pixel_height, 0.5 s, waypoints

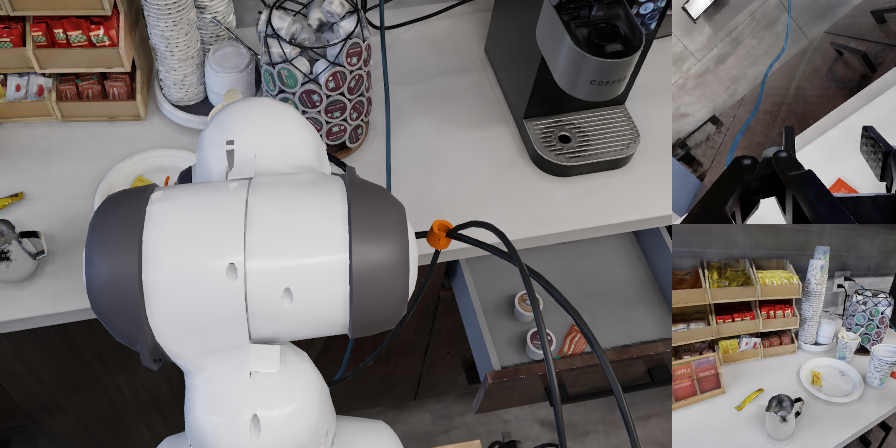R -69 1020 594, 0 100 2, -89 -1 46, 52. Camera 1107, 0 83 55, 100 0 0

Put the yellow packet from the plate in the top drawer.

R177228114497499499499
